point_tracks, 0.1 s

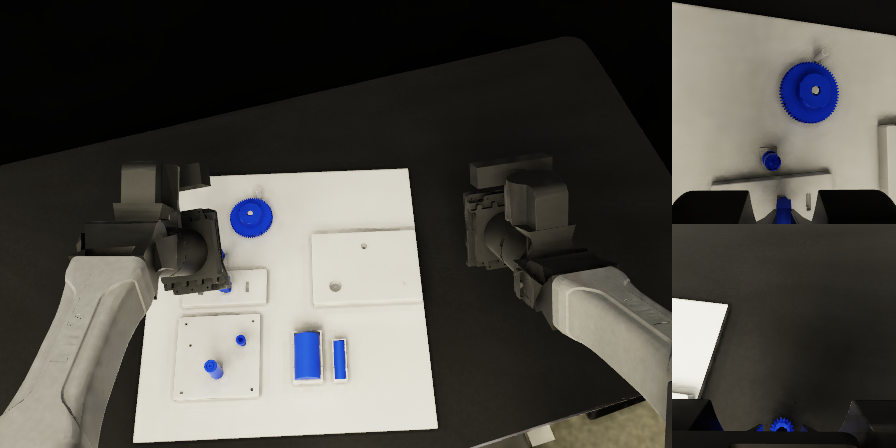R 207 23 823, -13 -32 94, 98 -15 8, 34. L -156 81 782, 22 5 97, 97 -15 -21, 10. Camera 777, 0 -44 -90
0: (516.6, 274.0, 0.710)
1: (463.0, 243.3, 0.820)
2: (499.4, 237.4, 0.825)
10: (177.8, 289.6, 0.665)
11: (231.0, 282.8, 0.779)
12: (210.5, 285.6, 0.785)

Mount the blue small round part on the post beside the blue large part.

0: (516.6, 274.5, 0.711)
1: (469.6, 242.8, 0.822)
2: (493.0, 239.0, 0.825)
10: (175.1, 288.9, 0.667)
11: (224.6, 283.3, 0.782)
12: (211.0, 285.2, 0.786)
